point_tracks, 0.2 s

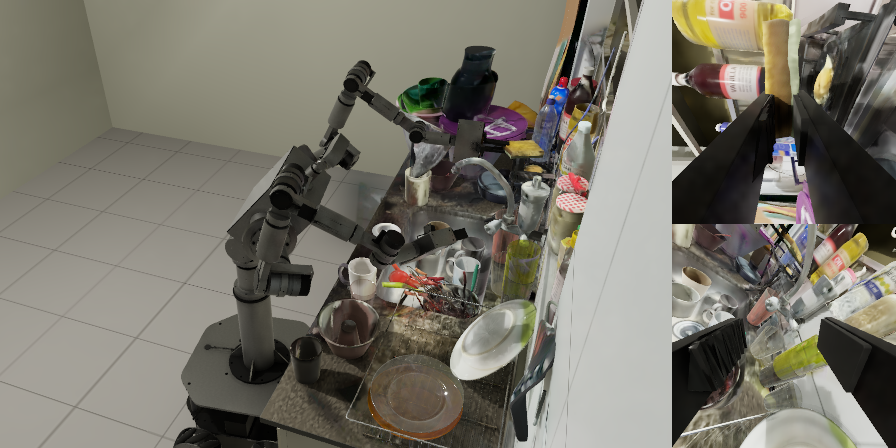R 323 41 1665, 73 -16 66, 58 -37 -73, 65. L 561 -256 1997, 97 15 -18, -4 85 52, 13. Base. Head -2 42. Camera 1236, 0 -83 -56
0: (425.2, 246.5, 1.585)
1: (441.8, 243.9, 1.695)
2: (463.9, 233.2, 1.634)
10: (468.2, 142.5, 2.019)
11: (503.8, 151.8, 2.006)
12: (505.6, 142.5, 1.989)
base: (0.000, 0.000, 0.000)
head: (-0.036, 0.735)

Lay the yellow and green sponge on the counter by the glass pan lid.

0: (425.2, 246.5, 1.585)
1: (441.9, 243.9, 1.695)
2: (463.8, 233.3, 1.634)
10: (465.5, 141.7, 2.010)
11: (501.6, 149.2, 1.998)
12: (503.0, 141.0, 1.984)
